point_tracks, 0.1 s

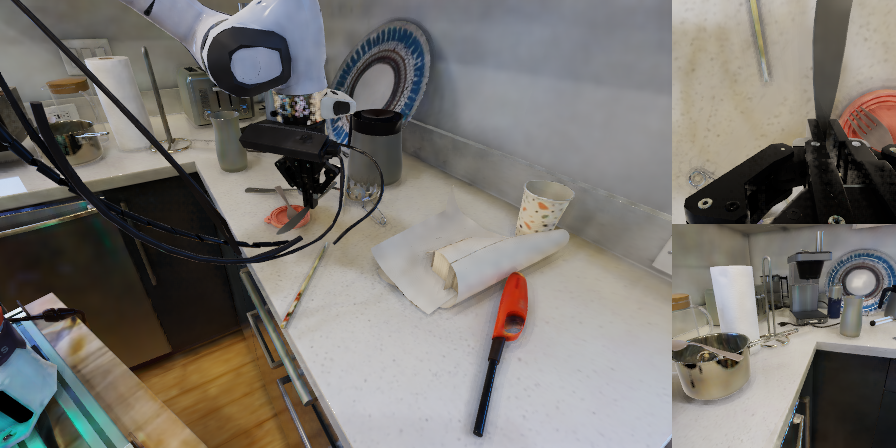R -51 -46 657, 3 79 61, -91 -23 35, 10. Camera 405, 0 -84 -55
0: (305.4, 144.6, 0.584)
1: (317.3, 202.5, 0.652)
2: (304.0, 199.3, 0.663)

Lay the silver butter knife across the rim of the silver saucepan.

0: (288.8, 139.5, 0.596)
1: (300.4, 196.0, 0.667)
2: (291.7, 194.1, 0.674)
